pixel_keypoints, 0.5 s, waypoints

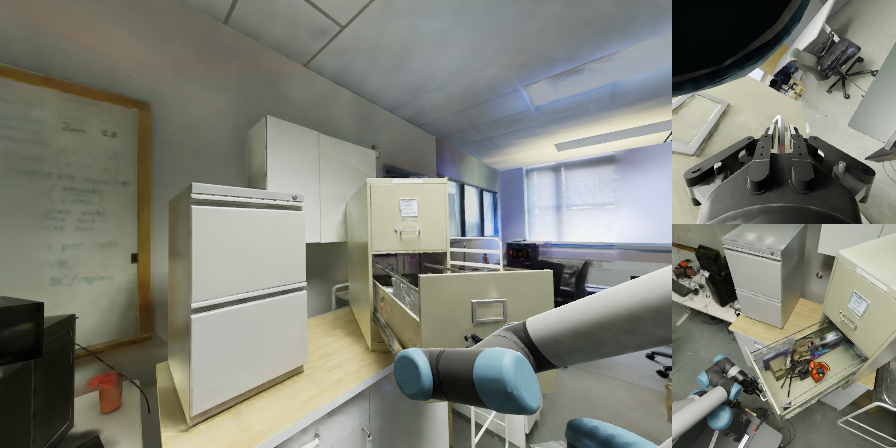R 375 327 535, 85 24 47, 7 83 -55, 21. Camera 543, -2 -100 3

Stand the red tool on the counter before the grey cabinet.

R625707452652685464663730442
